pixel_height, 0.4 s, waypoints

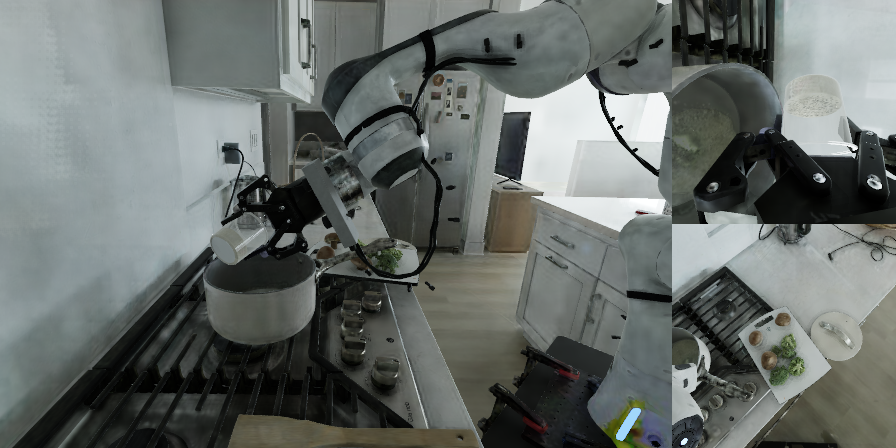R -160 196 530, -86 47 -20, -48 -88 0, 62. Camera 421, 1 30 95, 100 -2 0

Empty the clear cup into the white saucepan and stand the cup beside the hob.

R237238225500499500460
